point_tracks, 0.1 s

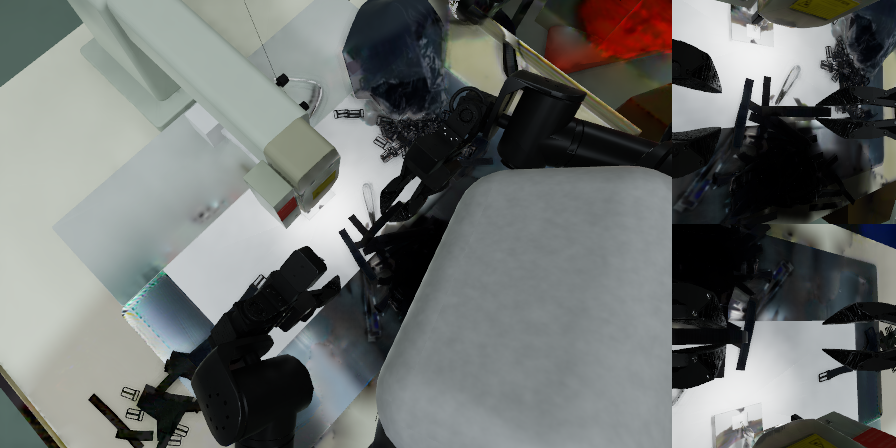R 102 -19 820, -46 61 64, -68 -71 18, 16. L -16 86 791, 47 -23 85, 68 71 -18, 34. Camera 916, 0 -24 -97
0: (426.5, 170.6, 0.743)
1: (395.7, 220.4, 0.817)
2: (382.6, 207.4, 0.823)
10: (291.2, 295.1, 0.688)
11: (337.3, 281.5, 0.786)
12: (317.5, 260.1, 0.795)

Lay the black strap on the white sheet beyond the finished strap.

0: (400.1, 195.8, 0.735)
1: (366.7, 242.1, 0.805)
2: (359.3, 234.5, 0.809)
10: (291.0, 295.0, 0.688)
11: (336.9, 281.2, 0.786)
12: (317.6, 260.3, 0.795)
